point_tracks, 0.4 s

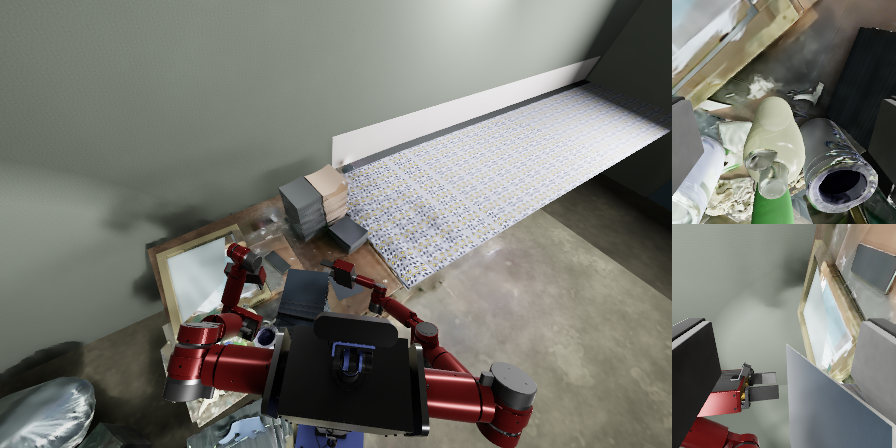R -52 202 1249, -89 -27 36, 10 67 73, 61. L -376 273 1186, -1 64 77, 99 9 -7, 78. Camera 1370, 3 -63 -77
0: (348.1, 275.5, 1.206)
1: (323.8, 262.0, 1.219)
2: (326.0, 271.6, 1.279)
10: (244.9, 271.8, 1.094)
11: (262.6, 286.4, 1.183)
12: (241.2, 284.0, 1.190)

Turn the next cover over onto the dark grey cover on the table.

0: (348.1, 275.4, 1.205)
1: (324.6, 265.7, 1.242)
2: (325.1, 268.1, 1.256)
10: (244.9, 271.8, 1.094)
11: (262.4, 286.3, 1.183)
12: (241.3, 284.0, 1.190)
